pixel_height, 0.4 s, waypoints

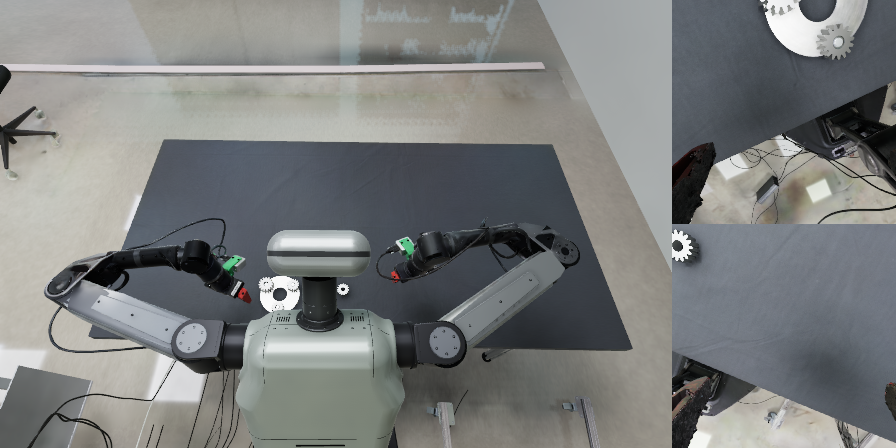R 216 960 392, -4 99 13, 92 -1 38, 92. L -300 1006 349, 20 98 -8, 89 -21 -41, 92. Camera 1198, 0 86 51, 100 0 0

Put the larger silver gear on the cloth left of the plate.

R410275239 L253282122525546497500
